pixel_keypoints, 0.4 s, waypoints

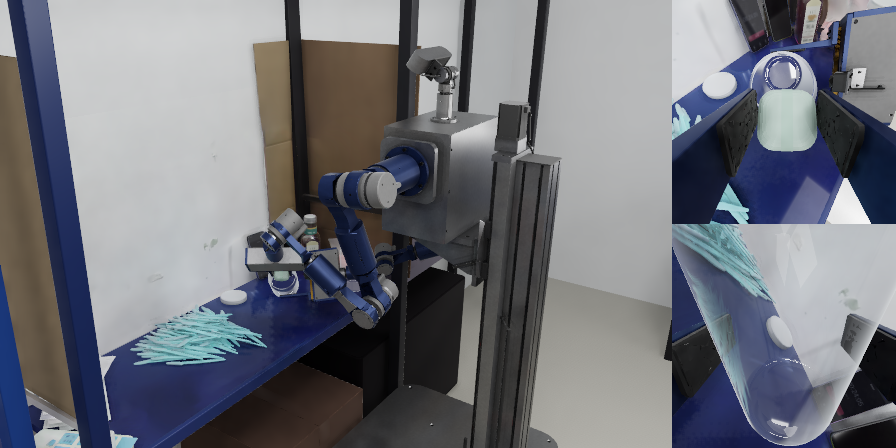R -156 171 1916, -98 14 12, -10 -95 29, 83. L -151 130 1784, 0 29 96, 100 -1 0, 43. Camera 906, 0 -94 -34

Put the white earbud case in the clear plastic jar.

R487578500448601503448570497 L435562525449575522443576524
